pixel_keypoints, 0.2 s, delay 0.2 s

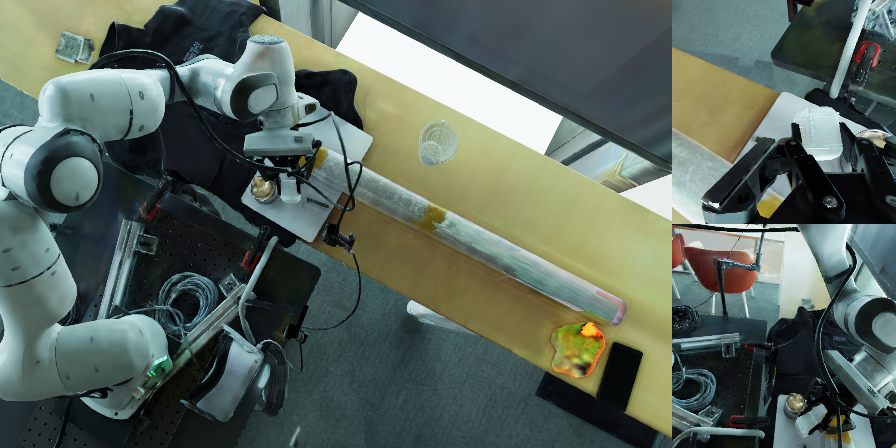R -103 -78 1381, 8 79 61, -100 4 9, 40. Camera 1480, 1 -13 -99

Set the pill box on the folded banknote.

R407324504408398507389385507
